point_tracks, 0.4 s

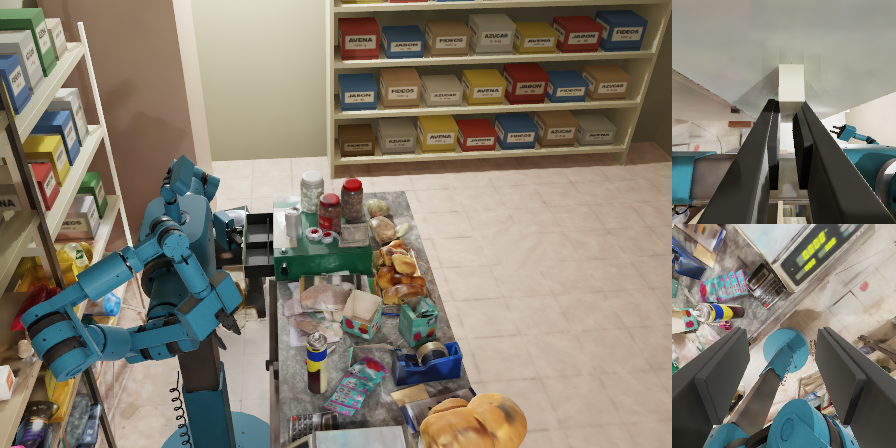R -255 268 1468, 28 76 59, -60 61 -52, 43. L -375 75 2428, 65 44 -62, 0 -81 -58, 8. Camera 1530, 0 -81 -58
0: (208.4, 302.3, 1.398)
1: (237.5, 327.9, 1.484)
2: (219.3, 346.6, 1.452)
10: (224.1, 229.5, 2.503)
11: (240.1, 240.4, 2.420)
12: (240.7, 246.1, 2.436)

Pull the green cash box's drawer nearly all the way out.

0: (208.5, 302.4, 1.398)
1: (237.4, 328.0, 1.484)
2: (219.4, 346.6, 1.452)
10: (218.1, 229.7, 2.501)
11: (234.0, 241.5, 2.420)
12: (234.5, 245.5, 2.432)
